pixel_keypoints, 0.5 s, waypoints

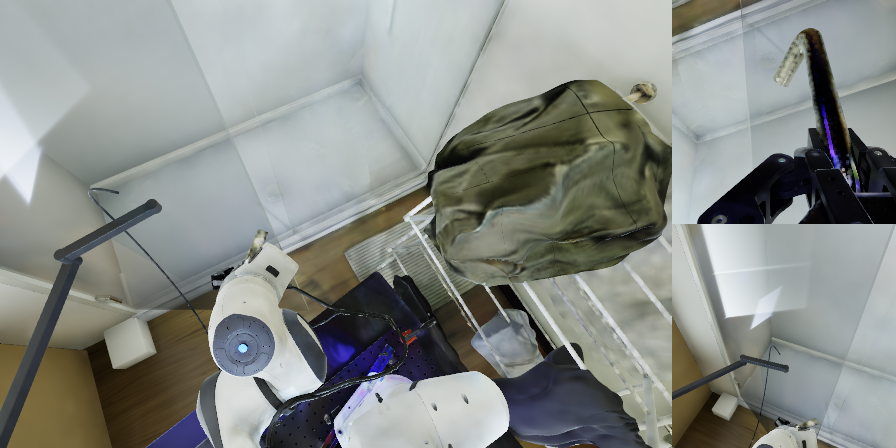R -172 85 742, -20 -15 97, -98 11 -18, 22. Camera 1000, 0 -37 -93

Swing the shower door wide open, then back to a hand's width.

R422537535424517526415520531
